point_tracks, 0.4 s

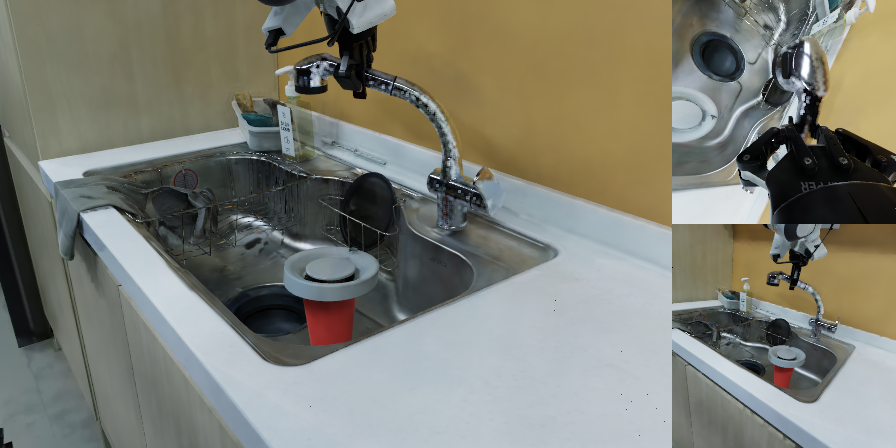R 43 -223 932, 17 52 84, 31 -83 46, 31. Camera 663, 0 -92 -40
0: (351.7, 23.3, 0.831)
1: (358.2, 96.1, 0.920)
2: (367.6, 72.7, 0.943)

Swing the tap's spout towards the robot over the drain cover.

0: (366.2, 28.2, 0.768)
1: (362.4, 99.2, 0.863)
2: (361.2, 89.5, 0.874)
